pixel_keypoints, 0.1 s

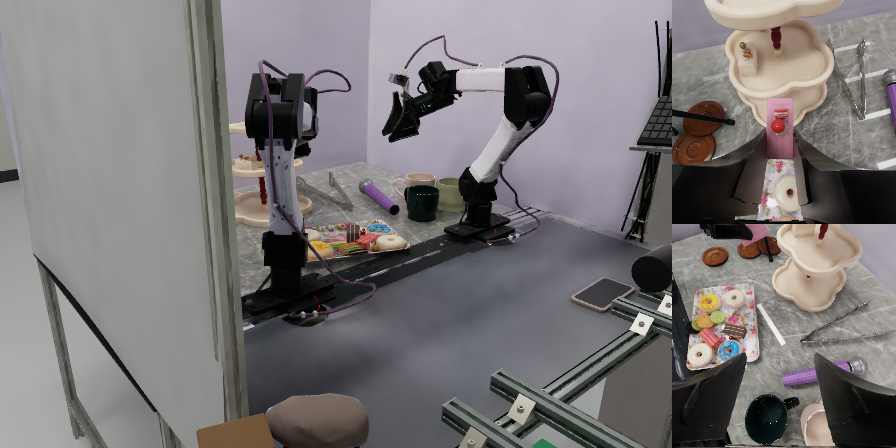R 143 -253 1579, -93 37 0, -14 -36 92, 85. L -132 -179 1479, -38 3 93, 91 -14 38, 25. Camera 583, 0 -93 -36

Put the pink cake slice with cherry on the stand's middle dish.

R592339500556369497548356502 L460383506448392503435395503
